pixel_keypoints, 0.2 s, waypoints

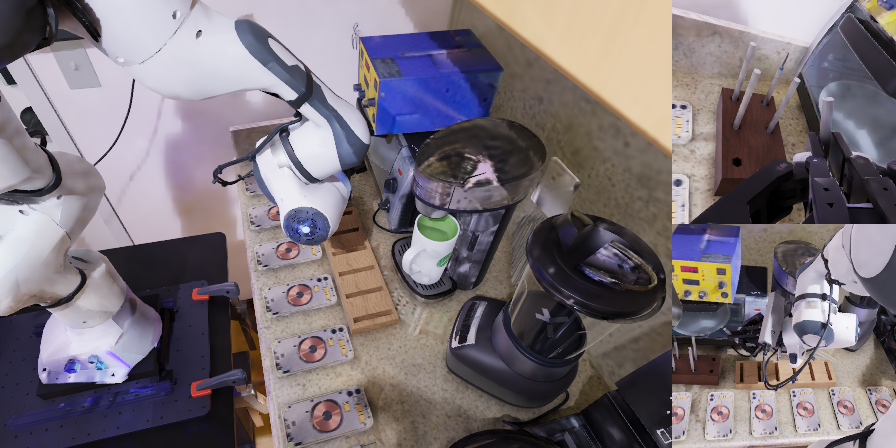R 10 -136 896, 15 -42 90, 93 -24 -27, 8. Camera 749, 0 -66 -75

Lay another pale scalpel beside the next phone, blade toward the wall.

R489451421492446440500438444
